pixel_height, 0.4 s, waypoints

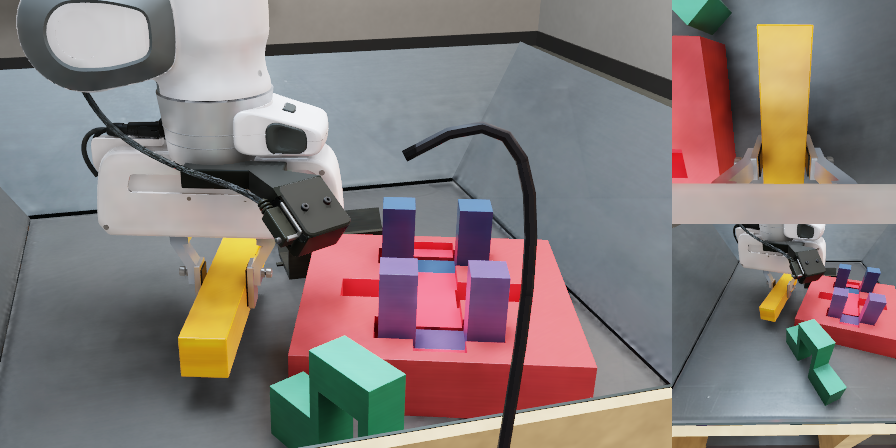R -94 337 641, 0 100 0, -100 0 5, 37. Camera 390, 0 39 92, 100 0 0

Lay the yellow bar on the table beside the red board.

R221315030500502500463
